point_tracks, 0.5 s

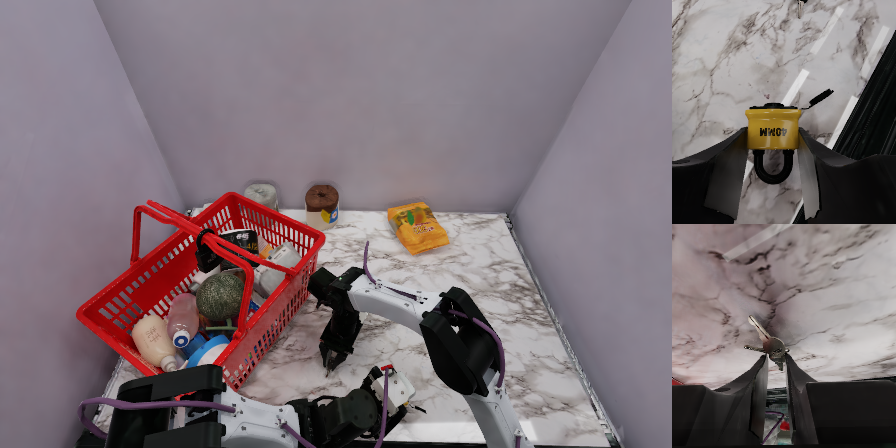R -8 331 801, -10 78 62, 90 33 -27, 17. L 120 369 700, 78 -8 62, 52 62 -58, 44. Camera 826, 1 -70 -72
0: (337.8, 332.5, 0.726)
1: (325.9, 357.8, 0.806)
2: (339.7, 364.6, 0.796)
10: (350.2, 424.8, 0.626)
11: (402.8, 413.5, 0.682)
12: (384.0, 385.4, 0.719)

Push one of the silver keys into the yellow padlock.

0: (338.6, 339.3, 0.725)
1: (326.0, 363.5, 0.806)
2: (344.8, 372.4, 0.791)
10: (350.1, 424.8, 0.626)
11: (400.5, 410.2, 0.686)
12: (385.8, 388.3, 0.715)
